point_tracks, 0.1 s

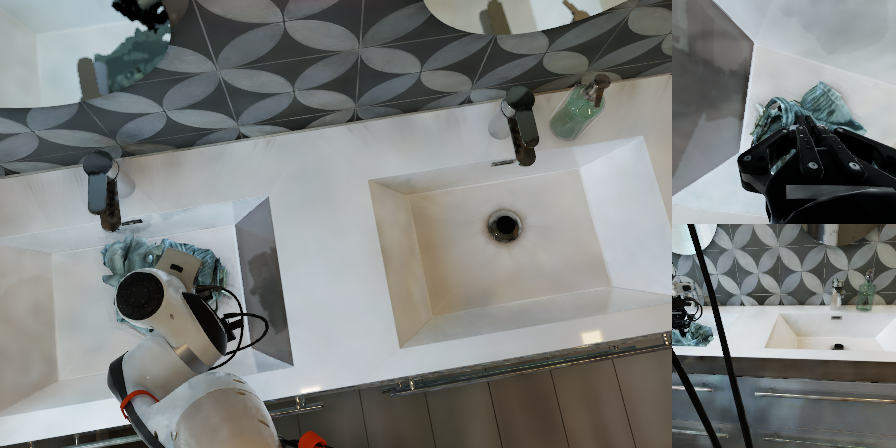R -285 162 1278, -3 18 98, -91 40 -10, 9. Camera 1375, 0 -25 -97
0: (172.1, 305.3, 1.160)
1: (192.3, 306.3, 1.279)
2: (178.2, 312.5, 1.276)

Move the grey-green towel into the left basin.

0: (173.0, 308.2, 1.161)
1: (190.9, 309.5, 1.280)
2: (180.9, 314.0, 1.278)
